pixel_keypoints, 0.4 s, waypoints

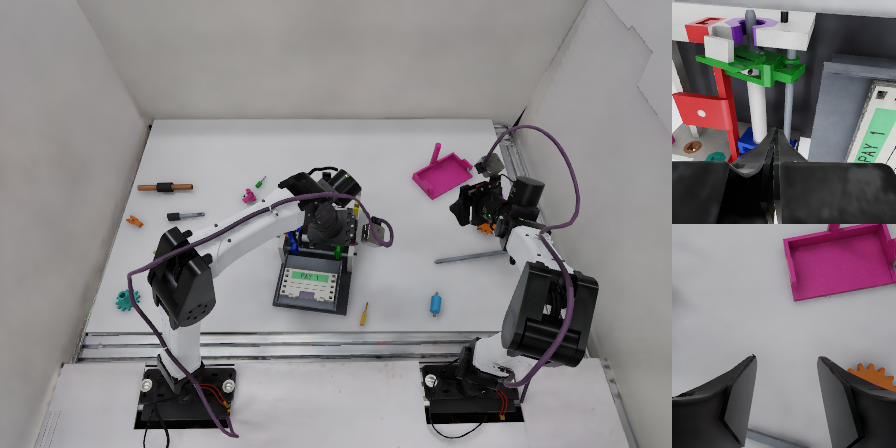R 310 -50 994, -38 -43 82, 91 -32 26, 48. L -24 37 930, 25 36 90, -10 93 -34, 0. Camera 946, 0 -53 -85

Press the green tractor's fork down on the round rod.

R676491531636466542664459531 L492507503504538505504525505
